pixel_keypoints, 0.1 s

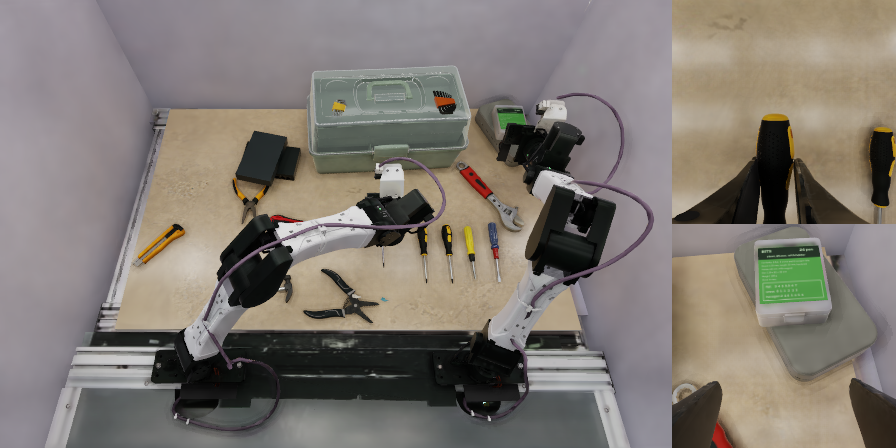R 483 -206 1070, 9 -62 78, 100 9 -4, 92. L 110 -12 1005, 0 -33 94, 100 -4 -2, 26. Camera 975, 1 -48 -88

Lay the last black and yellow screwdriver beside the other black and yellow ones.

R698417500662379500708384500 L562528521558502520550502519
